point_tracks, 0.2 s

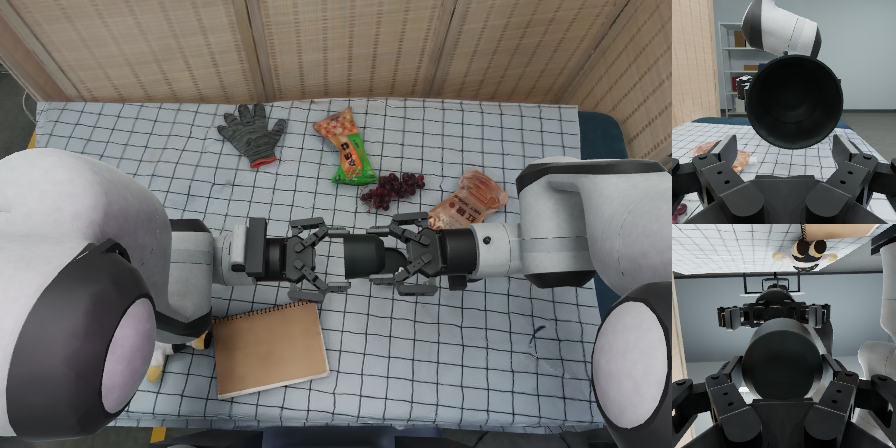R 63 51 701, -100 5 2, 3 92 -39, 67. L 18 60 739, 100 -1 1, 1 92 -38, 85. Camera 874, 0 -38 -93
0: (449.0, 252.0, 0.698)
1: (372.9, 230.5, 0.718)
2: (376.5, 281.2, 0.684)
10: (276.4, 259.6, 0.738)
11: (347.2, 289.2, 0.719)
12: (346.0, 230.6, 0.759)

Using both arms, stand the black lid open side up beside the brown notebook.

0: (449.0, 249.4, 0.699)
1: (374.2, 236.9, 0.708)
2: (375.6, 264.2, 0.690)
10: (278.5, 260.2, 0.742)
11: (349.1, 289.3, 0.722)
12: (347.6, 230.8, 0.762)
